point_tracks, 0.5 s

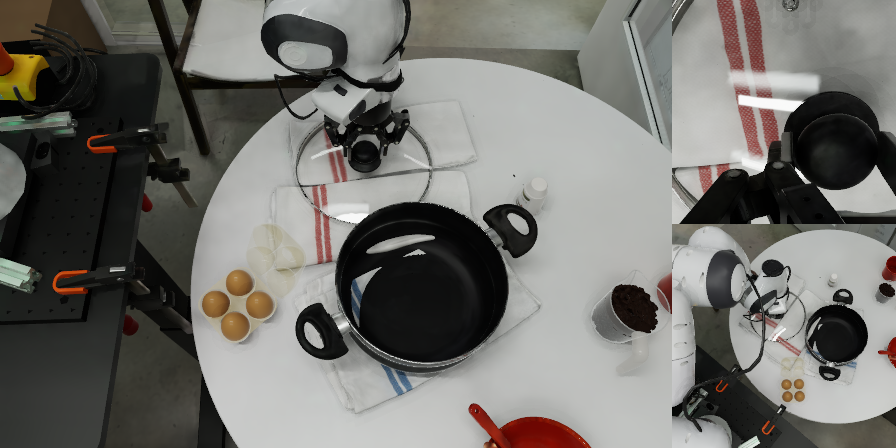R 51 -122 865, 2 46 89, 100 -4 0, 53. Camera 765, -2 -46 -89
0: (367.8, 106.8, 0.759)
1: (344.4, 154.0, 0.865)
2: (386.3, 152.5, 0.865)

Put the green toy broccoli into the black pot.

0: (367.9, 106.7, 0.758)
1: (340.2, 154.1, 0.864)
2: (391.0, 152.2, 0.864)
